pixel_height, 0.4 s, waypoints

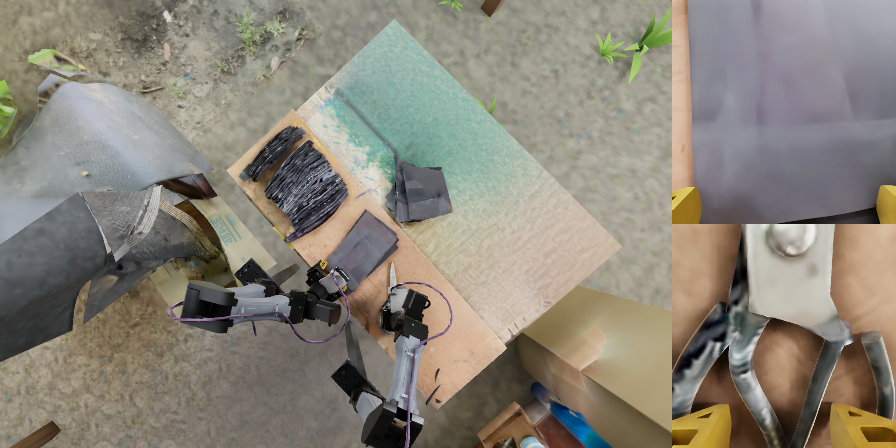R 195 1185 -239, -3 100 -4, 100 3 5, 41. L -4 1173 -103, 46 74 48, 66 8 -75, 74. Camera 1212, 0 100 5, 100 0 0

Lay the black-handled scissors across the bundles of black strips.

R402325087524508489499 L343276095488487501493
